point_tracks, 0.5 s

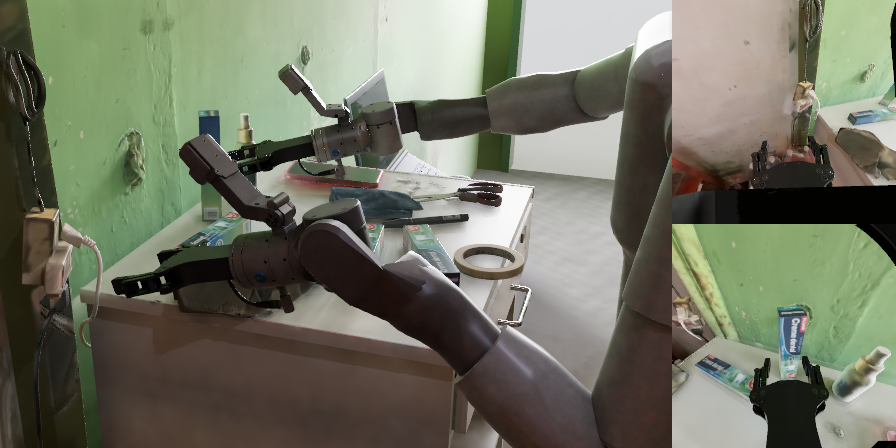R -171 -101 1498, -97 22 5, -4 -41 91, 59. L -211 52 998, -85 11 52, 46 -34 82, 72. Camera 572, 0 -93 -38
0: (303.1, 146.9, 1.492)
1: (231.3, 171.5, 1.462)
2: (234.2, 154.8, 1.534)
10: (230.7, 261.4, 0.936)
11: (170.4, 256.0, 1.036)
12: (117.7, 287.7, 0.960)

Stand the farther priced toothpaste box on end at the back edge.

0: (310.8, 142.8, 1.467)
1: (242.9, 179.5, 1.441)
2: (241.2, 157.1, 1.509)
